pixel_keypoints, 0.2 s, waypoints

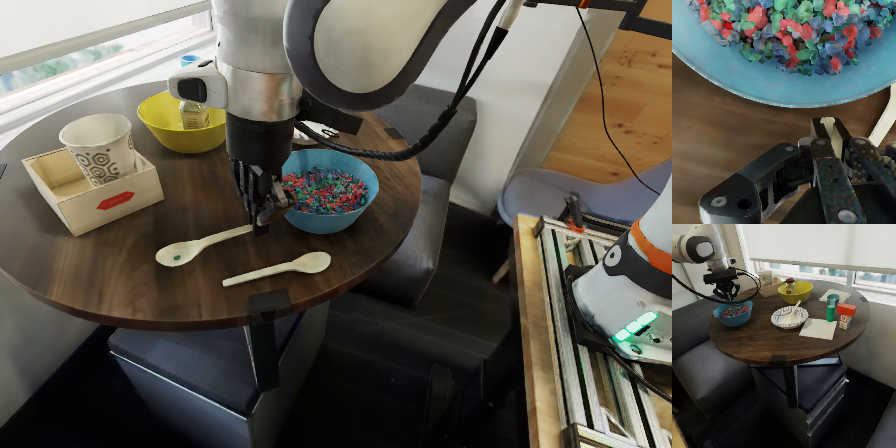R -108 1 487, -16 76 63, 59 58 -55, 9. Camera 379, 10 -74 -67

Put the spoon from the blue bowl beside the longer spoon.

R424408510419513505426526515
